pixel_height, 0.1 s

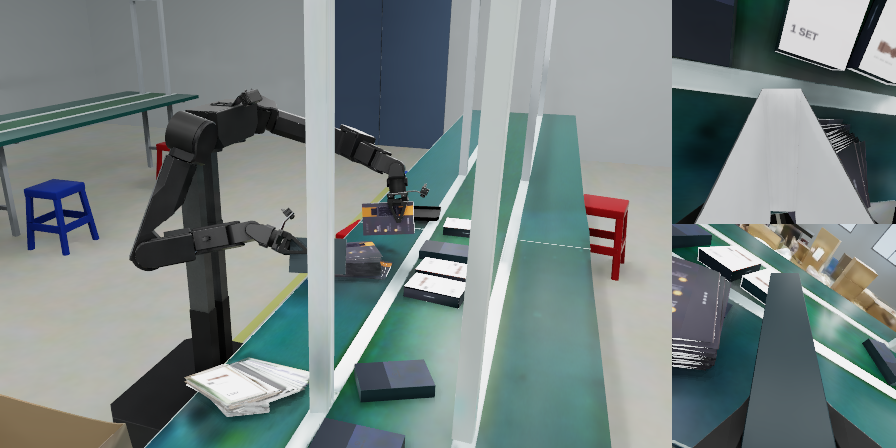R -97 698 1674, 93 31 -20, -4 -45 -89, 30. L 215 674 1899, 6 96 -26, -18 -25 -95, 35. Camera 832, 0 34 94, 100 0 0

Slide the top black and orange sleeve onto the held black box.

R304251134500500500470 L400222160497499499497
